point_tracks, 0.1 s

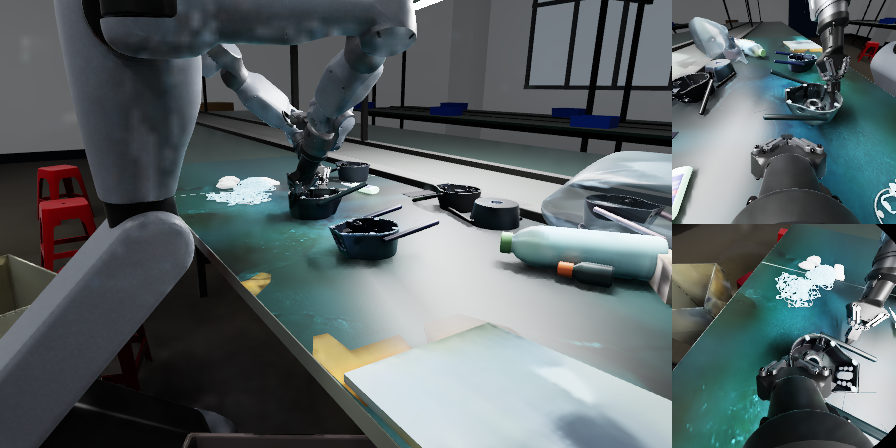R -114 -49 1270, -34 69 64, 68 -29 67, 8. L -29 -69 1420, 30 83 -47, -91 12 -39, 0. Camera 343, 0 -96 -28
0: (306.3, 170.5, 1.193)
1: (288.7, 206.8, 1.260)
2: (296.5, 204.0, 1.279)
10: (314.6, 168.8, 1.476)
11: (323.1, 200.9, 1.416)
12: (329.3, 200.2, 1.424)

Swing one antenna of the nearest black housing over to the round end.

0: (306.2, 170.4, 1.193)
1: (289.7, 206.4, 1.263)
2: (295.4, 204.4, 1.276)
10: (317.8, 169.3, 1.454)
11: (326.4, 202.0, 1.394)
12: (332.8, 201.3, 1.402)
